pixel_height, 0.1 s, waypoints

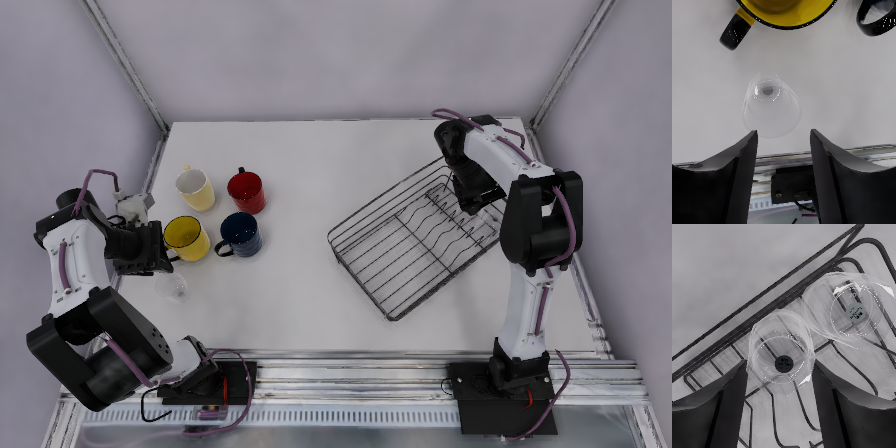R 311 766 504, 56 83 2, 4 -1 -100, 50. L -396 725 322, 15 93 33, 98 -18 4, 41. Camera 858, -2 86 50, 100 3 0

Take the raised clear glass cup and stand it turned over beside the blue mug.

R475196122500499501459 L184257166511493469501
